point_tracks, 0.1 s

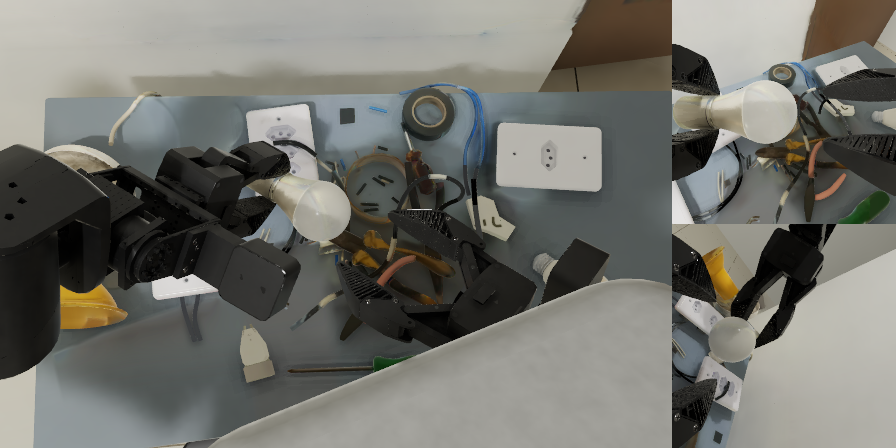R 27 15 742, -77 -49 40, 64 -58 51, 76. L -62 -40 786, 43 -16 89, -38 86 34, 31. Camera 908, 0 -26 -96
0: (471.3, 307.0, 0.694)
1: (332.7, 270.4, 0.718)
2: (395.1, 210.4, 0.767)
10: (204.9, 200.1, 0.679)
11: (265.8, 206.8, 0.794)
12: (283.6, 162.0, 0.777)

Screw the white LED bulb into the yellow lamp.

0: (438.1, 283.3, 0.709)
1: (302.8, 249.4, 0.733)
2: (365.8, 191.0, 0.781)
10: (204.8, 198.9, 0.679)
11: (270.9, 192.3, 0.789)
12: (277.8, 174.8, 0.782)
